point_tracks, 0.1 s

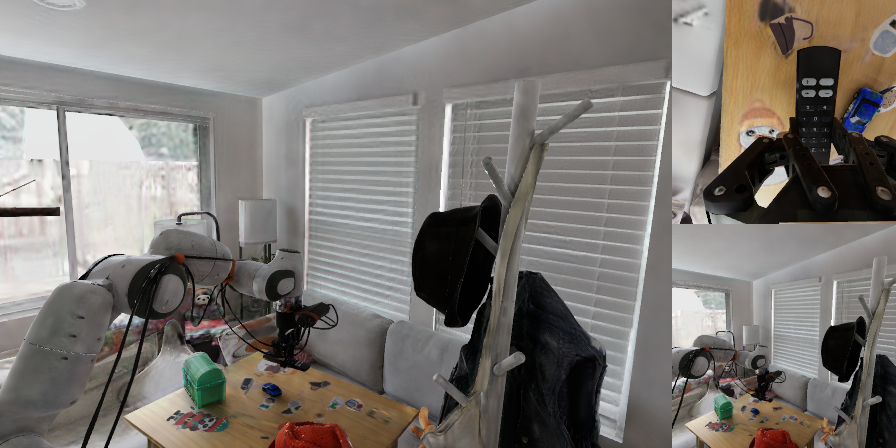R -150 417 1209, -4 99 16, -42 13 -90, 37. Camera 650, 3 -99 -14
0: (287.7, 323.4, 1.190)
1: (291.8, 356.6, 1.234)
2: (281.9, 364.8, 1.183)

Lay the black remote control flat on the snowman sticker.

0: (283.3, 316.9, 1.232)
1: (285.0, 352.2, 1.256)
2: (281.0, 354.7, 1.239)
